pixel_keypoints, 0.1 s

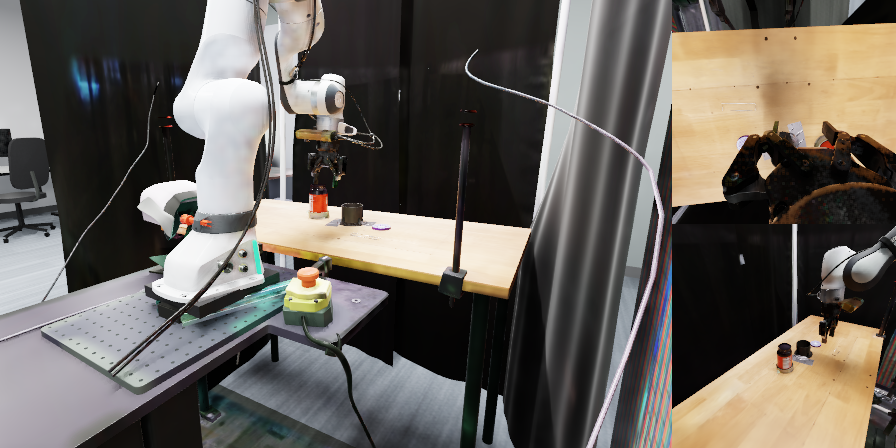R -37 -132 1298, -8 98 20, -83 -18 53, 73. Camera 339, 0 -97 -24

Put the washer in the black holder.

R496391412504451411485447420
